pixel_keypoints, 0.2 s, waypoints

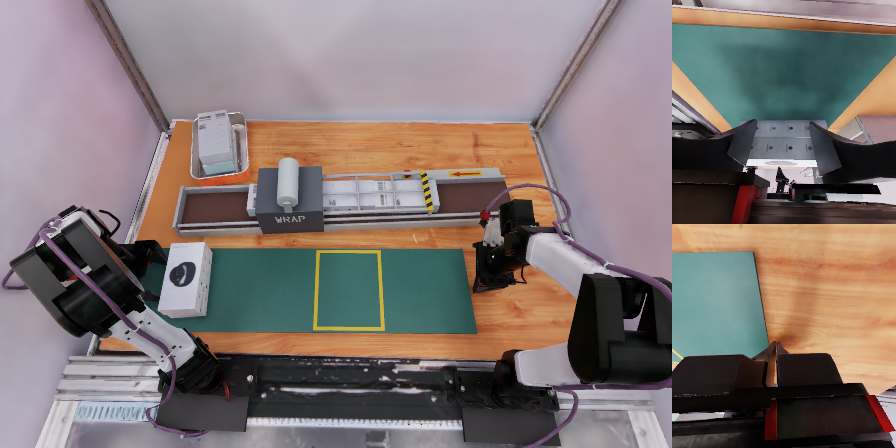R 330 146 881, -14 33 93, 99 8 12, 3. L -414 132 884, 8 50 86, -2 -86 50, 85. Camera 855, -2 -51 -86

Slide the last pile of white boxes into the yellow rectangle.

R666581509634594508643595508 L310557507340556508332623503
